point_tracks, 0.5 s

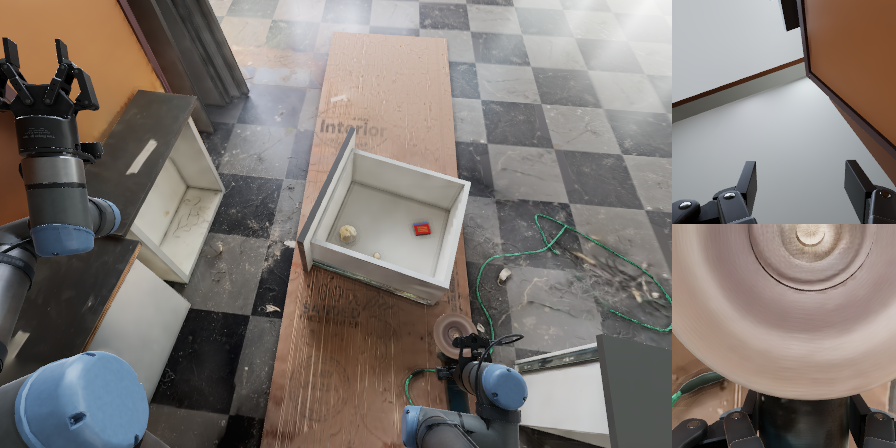R 327 409 936, 0 31 95, 100 2 -1, 57. L -459 -273 515, -9 -99 -6, -96 10 -24, 61. Camera 1091, 0 -50 -87
0: (469.9, 376.2, 0.822)
1: (439.8, 370.8, 0.936)
2: (467.5, 371.5, 0.935)
10: (47.5, 125.2, 0.522)
11: (4.5, 45.2, 0.505)
12: (66.8, 46.5, 0.524)

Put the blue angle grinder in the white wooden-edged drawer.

0: (482.6, 353.9, 0.736)
1: (454.7, 352.0, 0.849)
2: (468.4, 349.9, 0.852)
10: (47.5, 125.2, 0.522)
11: (4.6, 45.1, 0.505)
12: (66.5, 46.4, 0.524)
